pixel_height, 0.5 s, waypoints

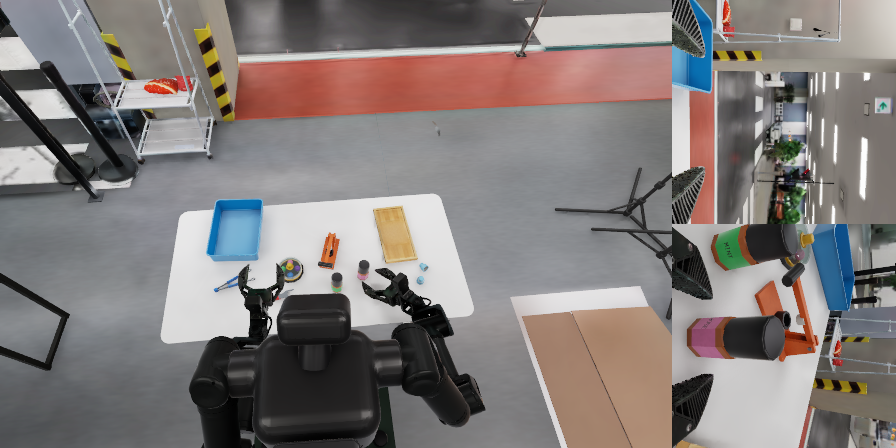R 136 1360 631, -64 38 67, 73 0 69, 70. L -251 1185 613, -3 -7 100, 100 -2 3, 94. Camera 1405, 0 84 54, 100 -1 0

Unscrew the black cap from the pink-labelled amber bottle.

R362272027500499500459
